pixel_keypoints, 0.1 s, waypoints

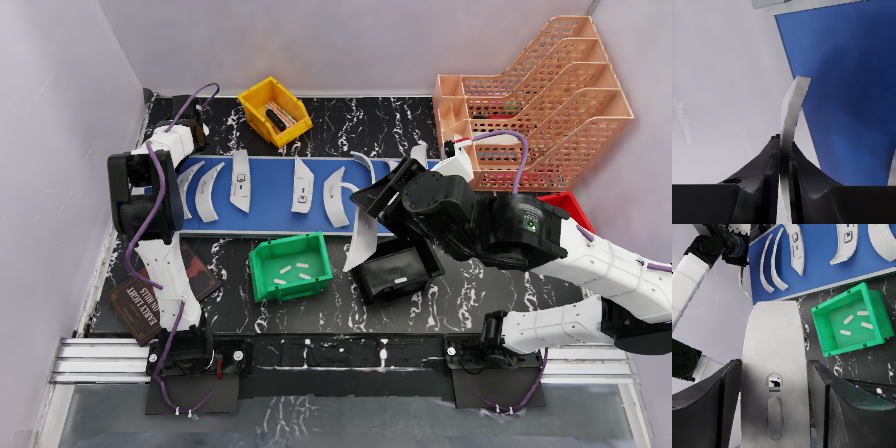R 54 -33 688, -46 -42 78, 65 44 62, 45. L -447 -141 1056, -70 7 71, 59 61 52, 3. Camera 946, 1 -49 -87

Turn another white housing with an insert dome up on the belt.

R579519498530464519538473479 L340407520320423515315417518
